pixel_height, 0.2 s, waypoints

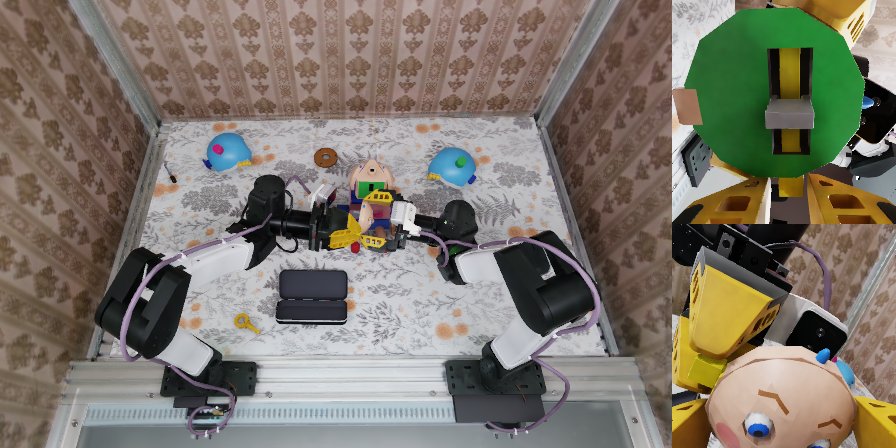R 41 750 436, -98 -6 19, 20 -37 91, 70. L 17 736 396, 99 10 -11, 11 -99 12, 17. Camera 958, -2 87 49, 100 3 0

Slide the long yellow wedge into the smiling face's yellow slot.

R366218210500499500459 L348233226499502500499
